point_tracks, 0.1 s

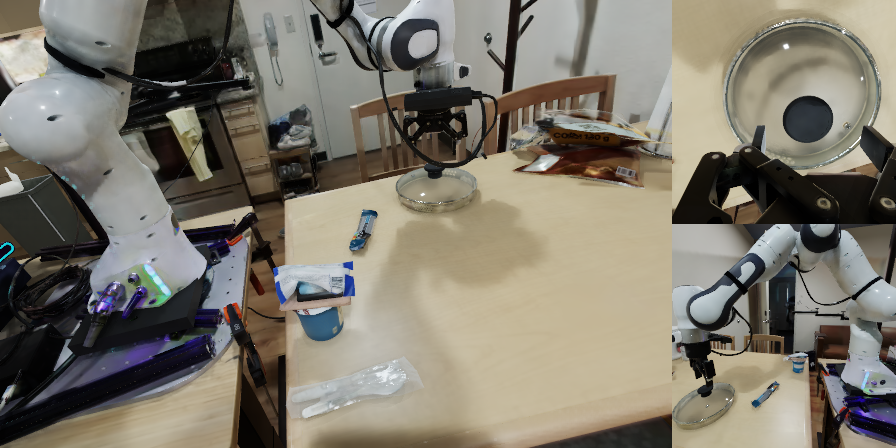R 249 -173 852, 17 82 55, -95 1 30, 88. Camera 475, -17 -82 -54
0: (433.8, 107.5, 0.786)
1: (457.3, 154.0, 0.836)
2: (412.7, 156.8, 0.868)

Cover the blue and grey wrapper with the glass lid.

0: (433.4, 115.2, 0.795)
1: (456.8, 160.7, 0.845)
2: (412.5, 163.3, 0.877)
